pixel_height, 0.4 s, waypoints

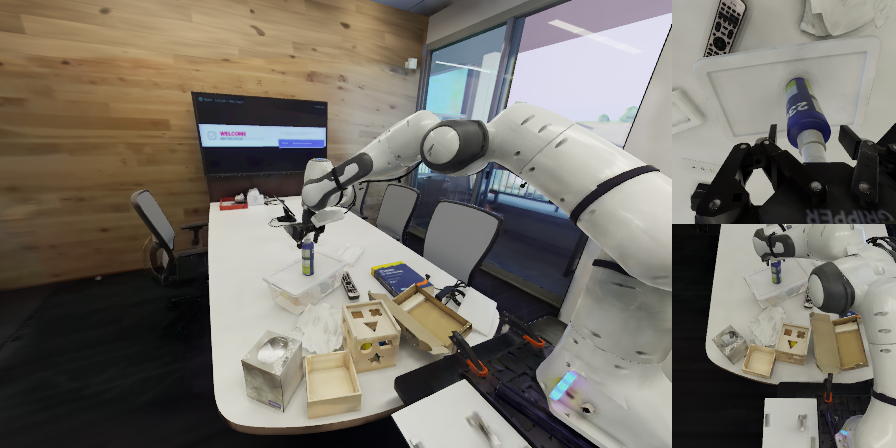R -106 411 899, -14 98 15, -72 0 -70, 77. Camera 656, 1 34 94, 100 -2 0

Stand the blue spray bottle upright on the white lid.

R308232301500500499512
